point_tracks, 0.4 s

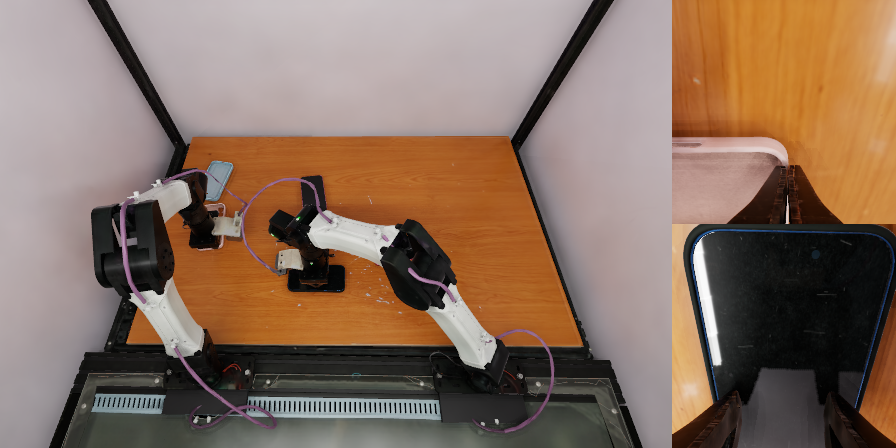R -50 136 894, 4 55 83, 2 -83 55, 40. L -337 57 945, 1 54 84, 12 83 -54, 0. Camera 857, -2 -52 -85
0: (312.7, 253.8, 0.794)
1: (316.4, 286.6, 0.877)
2: (317.6, 265.5, 0.911)
10: (199.3, 220.8, 0.844)
11: (214.1, 247.9, 0.939)
12: (214.6, 241.6, 0.950)

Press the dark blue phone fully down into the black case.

0: (312.5, 248.1, 0.769)
1: (315.9, 282.0, 0.853)
2: (317.1, 260.6, 0.886)
10: (196.9, 215.1, 0.823)
11: (212.4, 243.5, 0.918)
12: (212.8, 237.1, 0.929)
